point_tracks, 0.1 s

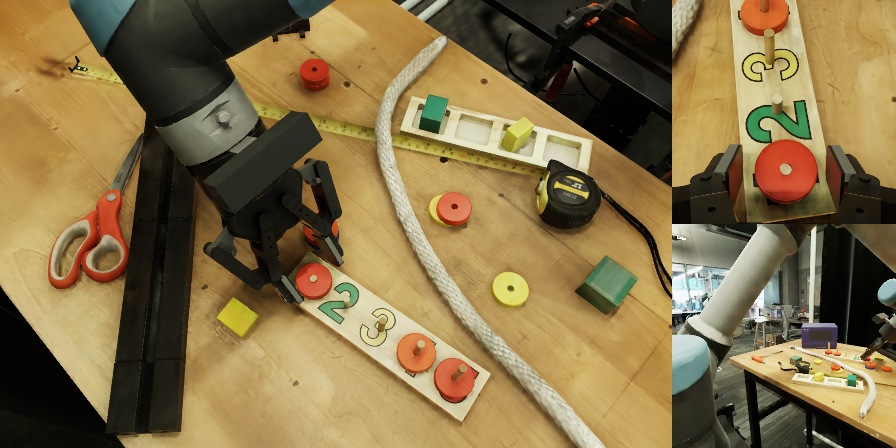R -26 44 541, 45 74 50, -70 64 -31, 46. Camera 538, -1 -46 -89
0: (243.9, 172.8, 0.481)
1: (333.5, 247.5, 0.551)
2: (284.9, 292.7, 0.530)

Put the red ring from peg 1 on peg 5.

0: (245.0, 175.0, 0.480)
1: (334.6, 249.4, 0.550)
2: (286.1, 294.8, 0.529)
